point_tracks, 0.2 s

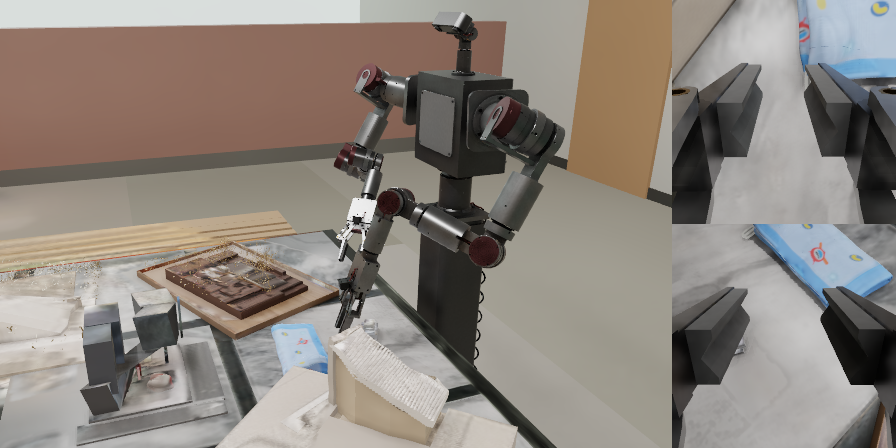R 42 106 1863, -28 88 -39, -92 -14 36, 42. L 15 265 1572, -33 91 24, -23 -33 92, 25. Camera 943, 0 -94 -34
0: (360.1, 224.2, 1.909)
1: (359.3, 260.4, 1.852)
2: (340.4, 257.2, 1.874)
10: (357.9, 285.6, 1.543)
11: (339.9, 322.7, 1.592)
12: (344.1, 331.1, 1.551)

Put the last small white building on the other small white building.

done
